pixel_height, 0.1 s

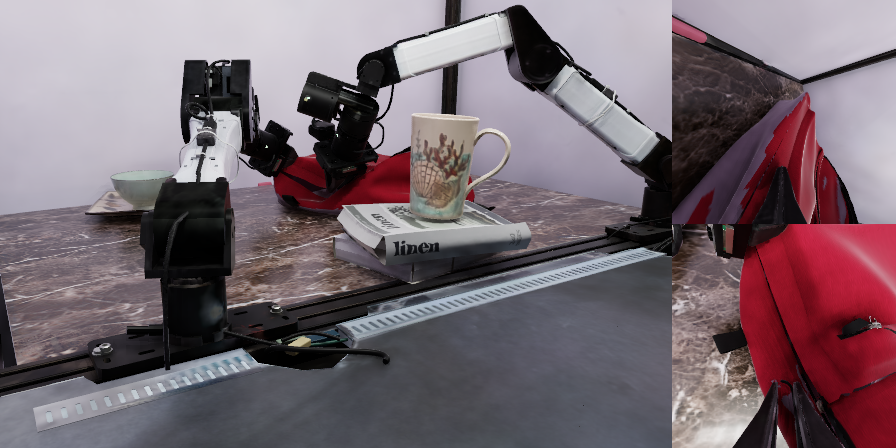R -3 208 1095, -24 79 56, 85 -11 51, 17. L -86 184 1267, 58 35 73, 48 -88 4, 0. Camera 269, 0 25 97, 100 1 0

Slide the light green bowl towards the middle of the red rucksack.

R336185060500500500499 L296161080499499501500
